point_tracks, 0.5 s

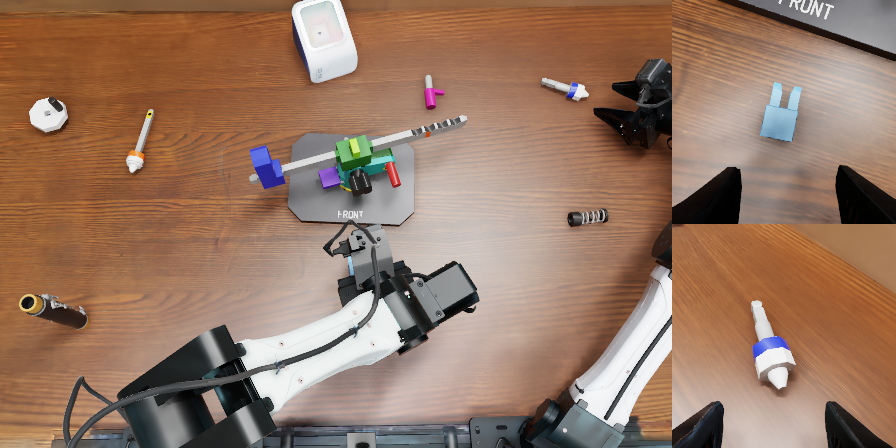R 468 -210 966, -65 -42 64, 61 -79 10, 51. L 48 85 847, -15 -19 97, 95 -28 10, 48. Camera 896, 0 -31 -95
0: (683.8, 122.2, 0.890)
1: (598.9, 116.6, 0.963)
2: (622.3, 84.7, 0.970)
10: (387.3, 307.4, 0.730)
11: (389.5, 274.2, 0.850)
12: (346.2, 287.5, 0.843)

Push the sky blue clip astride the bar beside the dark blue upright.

0: (683.7, 122.2, 0.890)
1: (598.8, 116.8, 0.963)
2: (622.4, 84.6, 0.970)
10: (366.5, 303.7, 0.759)
11: (379.4, 275.0, 0.878)
12: (335.5, 279.8, 0.875)
